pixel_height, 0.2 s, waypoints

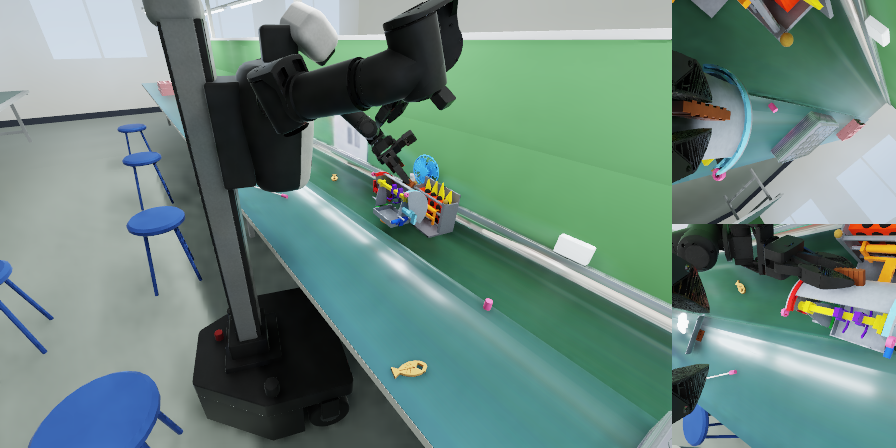R 152 225 996, -30 81 51, -74 14 -66, 45. L 272 462 1070, 31 28 -91, -57 -71 -41, 22. Camera 647, 0 51 86, 100 0 0

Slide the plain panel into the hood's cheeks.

R384123423500500500501 L410185179496499510501
